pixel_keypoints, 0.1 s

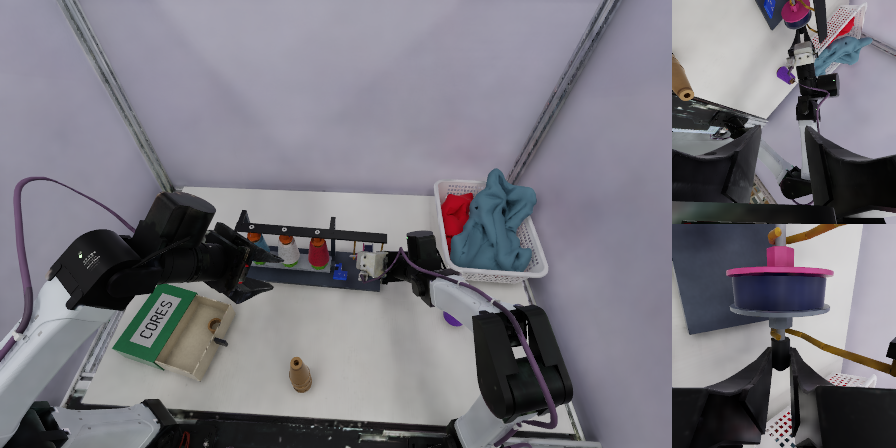R 144 97 909, -48 -9 87, 7 -100 -6, 17. L -118 81 580, 47 9 88, 38 -92 -11, 47. Camera 849, 0 -63 -77

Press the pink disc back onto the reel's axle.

R583564503552556502552545503 L378573500440542500425597501
